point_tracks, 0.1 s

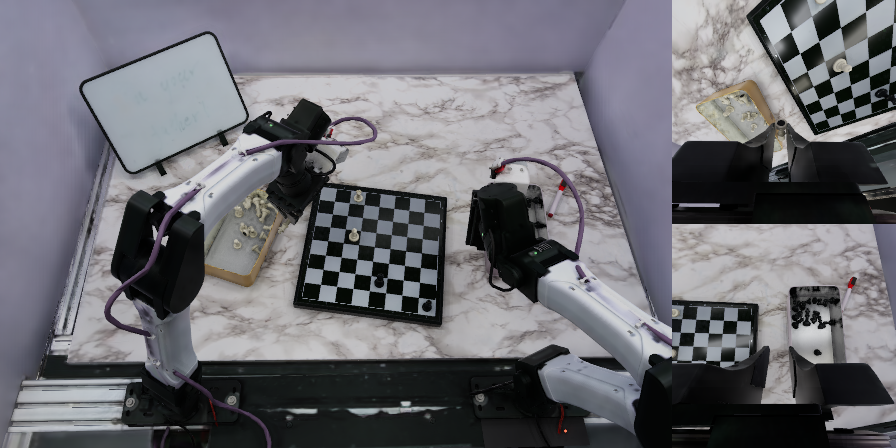R 279 -1 965, 11 -42 90, 99 7 -9, 33. L -81 -20 980, 12 30 94, 79 55 -28, 19. Camera 953, 1 -48 -88
0: (496.1, 253.3, 0.857)
1: (470.9, 222.4, 0.968)
2: (499.9, 224.4, 0.963)
10: (278.9, 190.6, 0.867)
11: (301.2, 219.3, 0.975)
12: (285.5, 208.2, 0.985)

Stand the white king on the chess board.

0: (484.1, 265.8, 0.850)
1: (463.4, 231.6, 0.959)
2: (493.2, 228.5, 0.947)
10: (296.9, 191.0, 0.854)
11: (317.5, 224.8, 0.957)
12: (308.4, 220.8, 0.964)
